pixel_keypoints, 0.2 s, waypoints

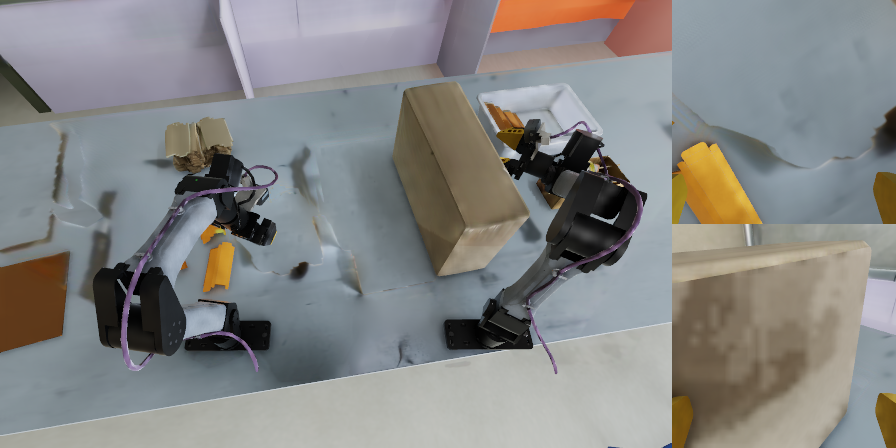R 397 -192 880, -82 -46 34, 57 -70 43, 93. L -213 13 870, 14 30 94, 91 33 -24, 93. Camera 879, -1 -50 -87

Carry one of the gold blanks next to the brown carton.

R705415499648410494664365499 L382498513423533513380516506
